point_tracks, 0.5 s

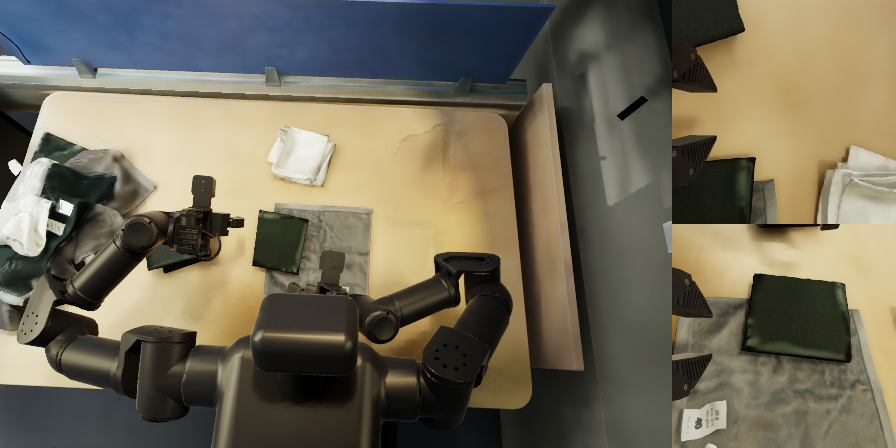R -91 169 1091, -39 -6 92, 90 16 40, 34. L -294 -10 1136, 2 -5 100, 99 11 -2, 41. Camera 1193, 1 -29 -96
0: (317.5, 298.5, 0.981)
1: (291.5, 287.4, 1.080)
2: (311.0, 289.4, 1.102)
10: (214.8, 222.5, 1.016)
11: (239.7, 221.5, 1.136)
12: (217.5, 219.0, 1.137)

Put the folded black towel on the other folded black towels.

0: (341.7, 302.7, 0.973)
1: (312.2, 289.9, 1.069)
2: (331.2, 291.9, 1.093)
10: (235.6, 220.1, 1.029)
11: (256.8, 223.8, 1.148)
12: (236.6, 221.1, 1.149)
